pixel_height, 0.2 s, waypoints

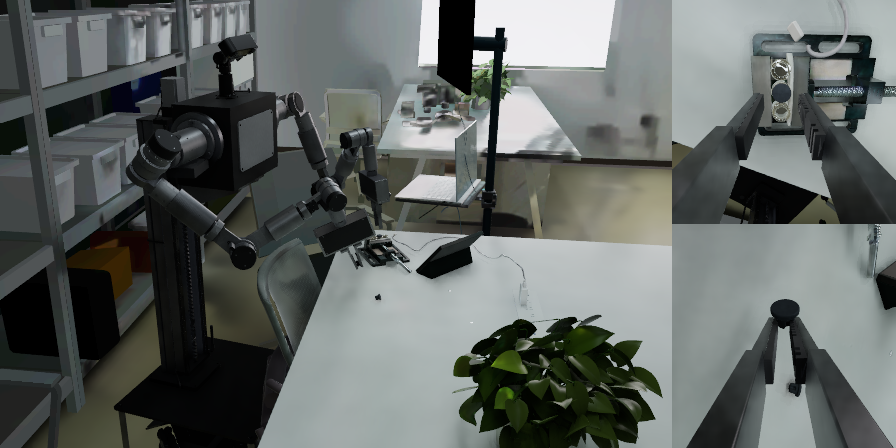R 66 791 1814, 31 89 35, 92 -37 14, 9. L 144 768 2105, 14 99 0, 31 -5 -95, 26. Camera 870, 0 34 94, 100 0 0

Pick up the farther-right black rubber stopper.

R357260090514525505491 L378224101499500500499
